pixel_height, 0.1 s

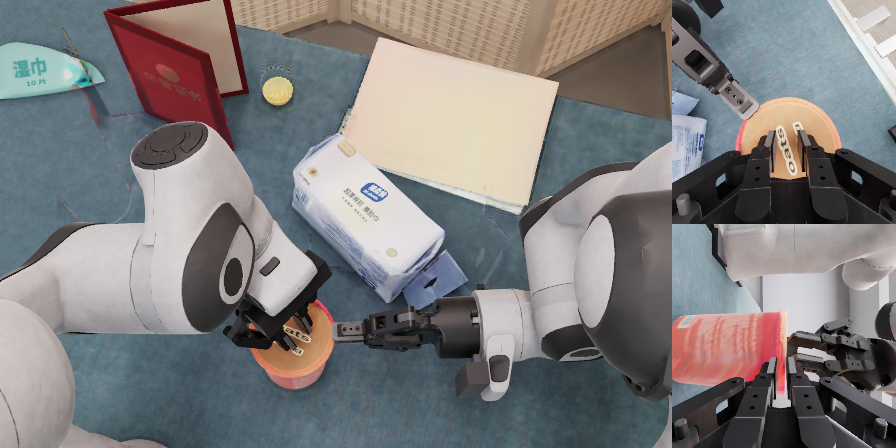R 15 882 222, -100 1 -5, -1 -100 1, 8. L -51 855 219, 28 93 -26, -68 0 -74, 20. Camera 1005, 0 92 38, 100 0 0

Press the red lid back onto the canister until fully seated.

R347332125500500501494 L293330147501500500499
